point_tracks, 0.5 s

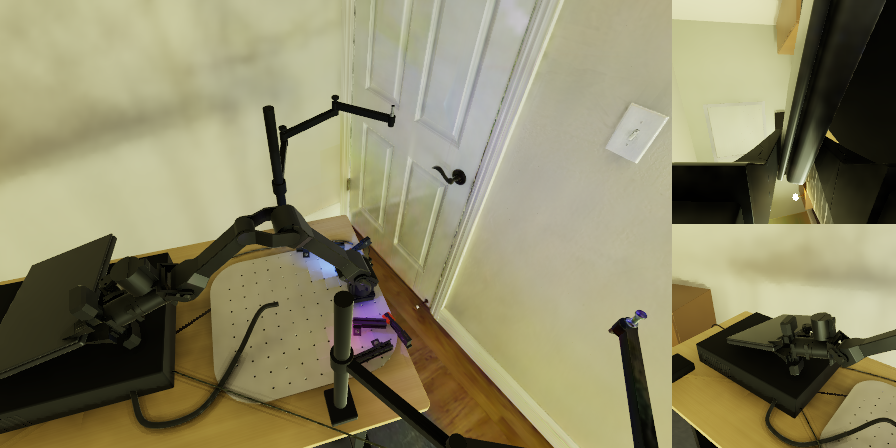R -533 230 741, -87 46 -18, 18 62 76, 19. Camera 870, 0 -70 -71
0: (130.1, 307.5, 0.762)
1: (65.5, 333.6, 0.726)
2: (79.6, 341.1, 0.756)

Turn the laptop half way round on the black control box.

0: (126.5, 301.2, 0.772)
1: (66.2, 328.4, 0.743)
2: (73.3, 332.3, 0.758)
